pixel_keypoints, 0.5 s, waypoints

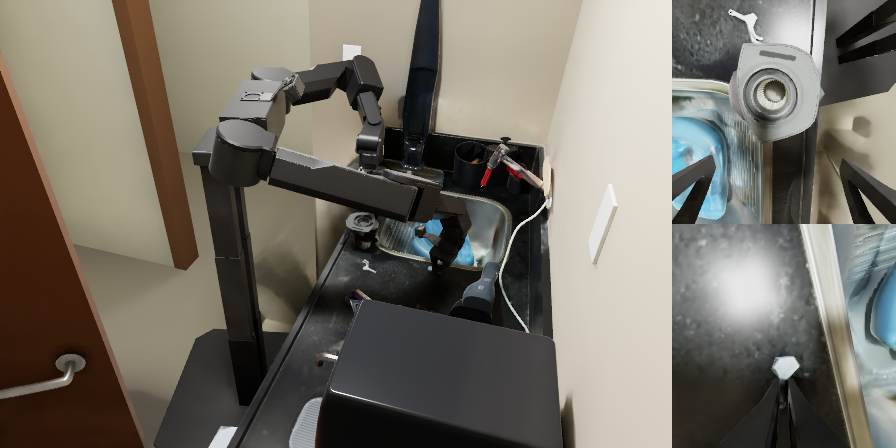R 299 132 1481, -22 72 66, 56 -46 69, 6. L 90 -89 1545, -7 92 39, -95 -18 26, 99. Base. Camera 959, 0 -83 -56

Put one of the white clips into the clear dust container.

R612512471594553479596550474 L532401500510453500549463499 B500500501
